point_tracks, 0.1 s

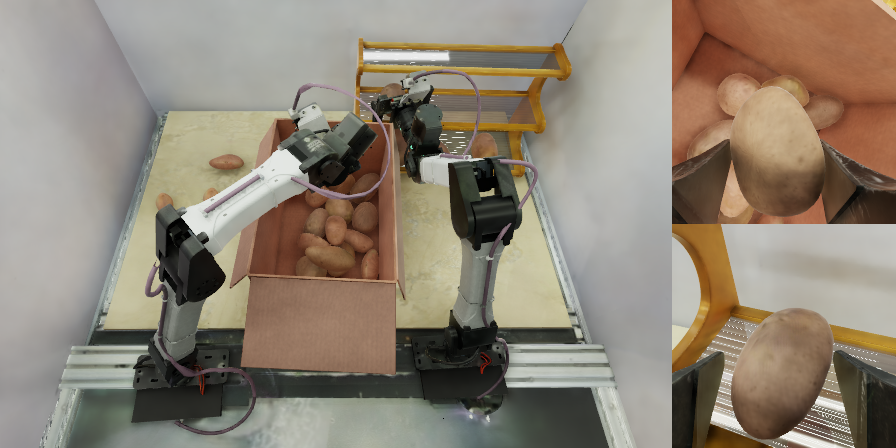R 144 -326 949, -29 -87 40, 96 -25 15, 88. L -14 -124 814, -12 -31 94, 89 -46 -4, 65. Camera 859, 1 -48 -88
0: (407.9, 135.0, 0.900)
1: (371.5, 104.1, 0.940)
2: (410.0, 95.9, 0.957)
10: (336.6, 179.7, 0.701)
11: (346.7, 160.3, 0.813)
12: (313.1, 178.0, 0.816)

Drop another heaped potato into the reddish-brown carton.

0: (407.6, 133.5, 0.903)
1: (372.3, 101.7, 0.943)
2: (411.1, 93.9, 0.957)
10: (345.2, 190.9, 0.746)
11: (354.5, 168.9, 0.859)
12: (315.2, 190.3, 0.858)
